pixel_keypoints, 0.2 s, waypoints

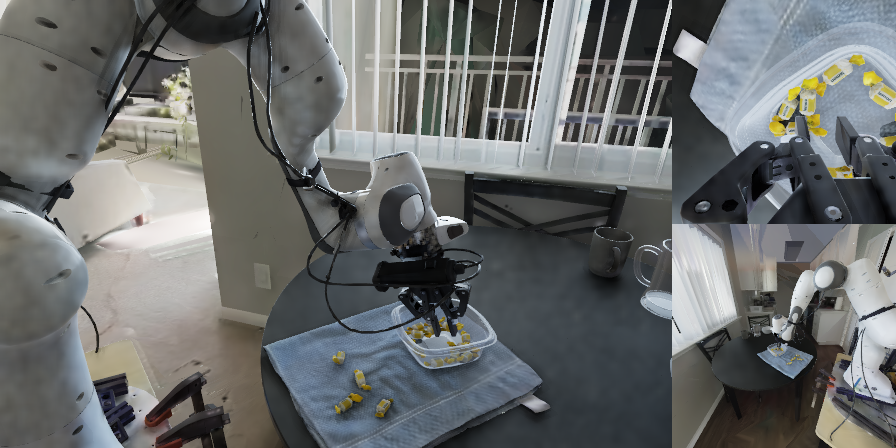R 205 197 845, 33 90 27, -83 15 53, 25. Camera 602, 0 -91 -42

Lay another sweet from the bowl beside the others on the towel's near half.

R596589511627672506602673509
